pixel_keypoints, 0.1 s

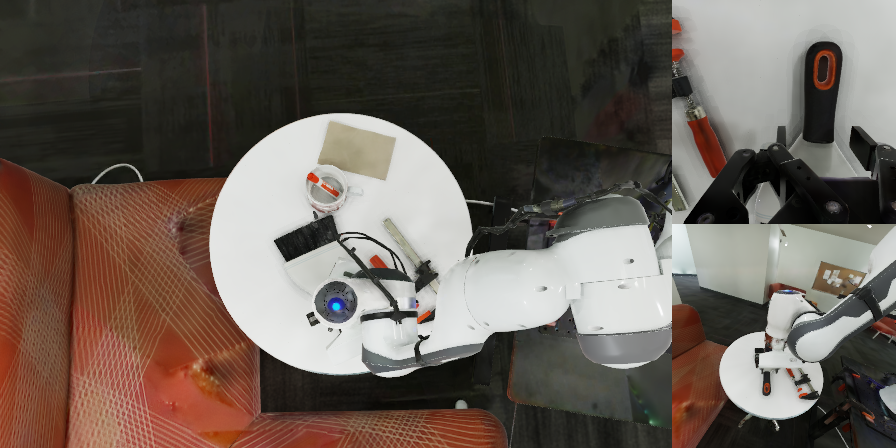R 12 181 1349, 3 16 99, -91 42 -3, 62. Camera 1422, -1 -16 -99

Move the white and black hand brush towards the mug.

R502623524520612523484637521
